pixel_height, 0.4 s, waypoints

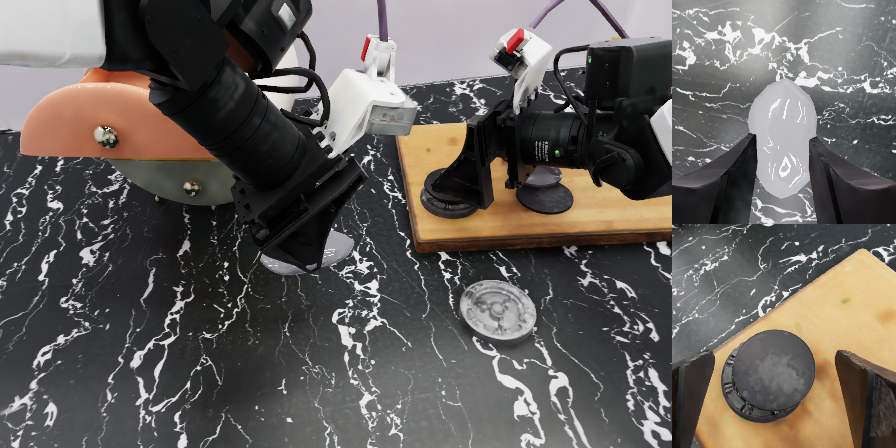R 133 357 490, -76 27 60, 62 2 78, 88. L -43 311 312, 49 85 16, 33 -2 -94, 36. Camera 433, -4 68 73, 100 6 0

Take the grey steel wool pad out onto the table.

R461161076500500500501 L333320057501541500488
